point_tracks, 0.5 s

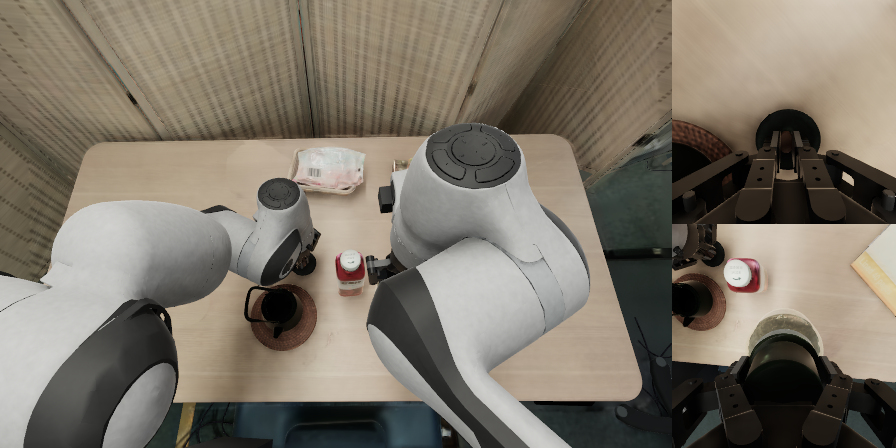R 110 84 585, 2 42 91, 99 -10 2, 61. L -83 88 922, 3 42 90, 67 -68 30, 11. Camera 901, -3 -42 -91
0: (422.2, 251.0, 0.476)
1: (381.9, 281.8, 0.584)
2: (434.0, 276.1, 0.586)
10: (295.2, 241.6, 0.813)
11: (306.0, 256.2, 0.926)
12: (297.1, 265.1, 0.917)

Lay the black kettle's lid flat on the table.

0: (422.1, 251.0, 0.476)
1: (394.9, 280.4, 0.585)
2: (421.1, 277.5, 0.586)
10: (294.5, 241.2, 0.809)
11: (311.1, 250.2, 0.928)
12: (290.6, 270.9, 0.907)
